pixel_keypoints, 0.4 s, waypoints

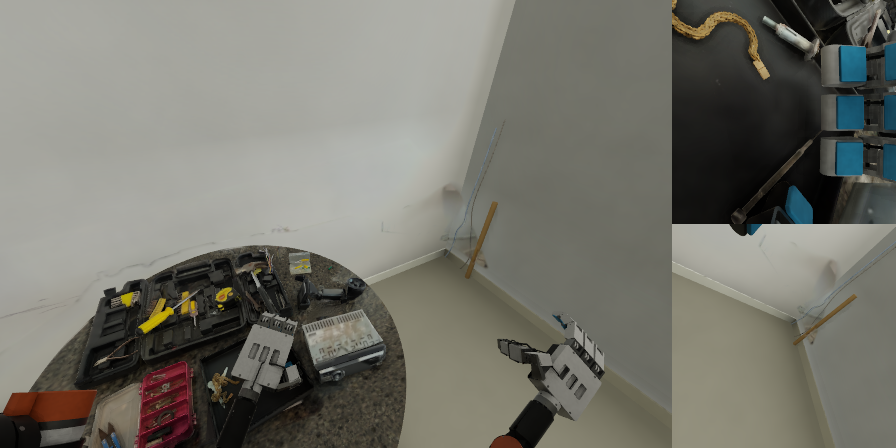R 506 322 737, -11 21 97, -99 3 -12, 142, tips -101 -34 150, -164 -200 127, -134 -219 125, -105 -237 123. L -135 355 731, -15 60 78, -28 -79 55, 17, tips -99 71 132, -89 99 124, -63 114 123, -35 126 115. Base. Camera 719, 0 -83 -55

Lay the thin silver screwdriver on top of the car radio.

R727695500t500500500i500500500m500500500r500500500 L447682495447684502449712495t500501500i500499499m500499499r500499499 B500500500
